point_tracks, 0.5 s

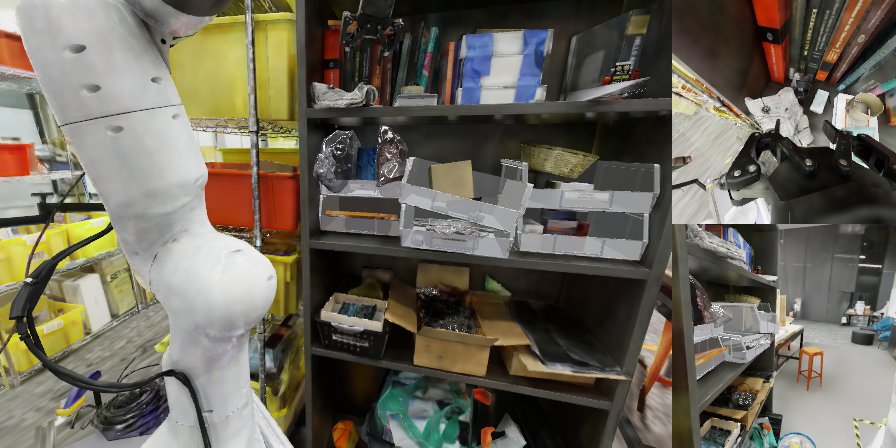R 72 -416 742, -15 54 83, 99 2 16, 76. Camera 289, 1 -96 -27
0: (376.4, 7.4, 0.643)
1: (345.7, 59.7, 0.734)
2: (382.0, 64.0, 0.750)

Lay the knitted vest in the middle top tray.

0: (376.2, 5.1, 0.631)
1: (347.0, 60.6, 0.722)
2: (384.1, 62.5, 0.736)
